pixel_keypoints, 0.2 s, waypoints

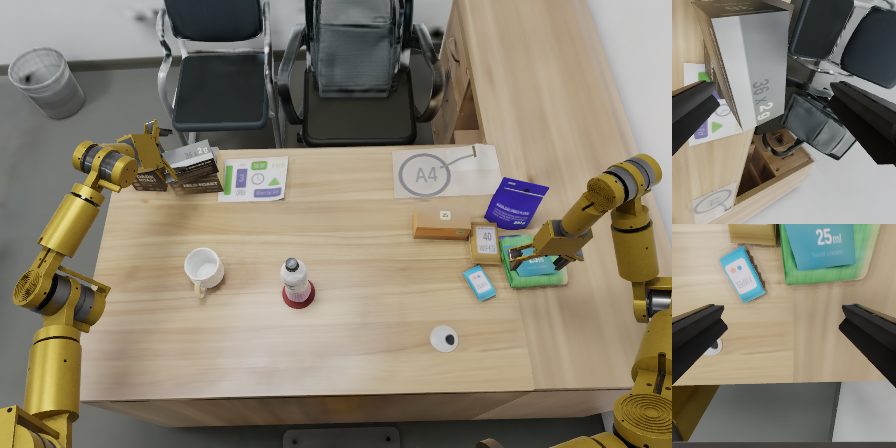R 473 105 1197, 2 43 90, 100 -1 -2, 91. L -430 -196 1349, 16 -17 97, -31 -94 -11, 90. Camera 1324, -2 -45 -89

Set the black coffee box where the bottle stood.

R714536500 L320396504336363503350425504
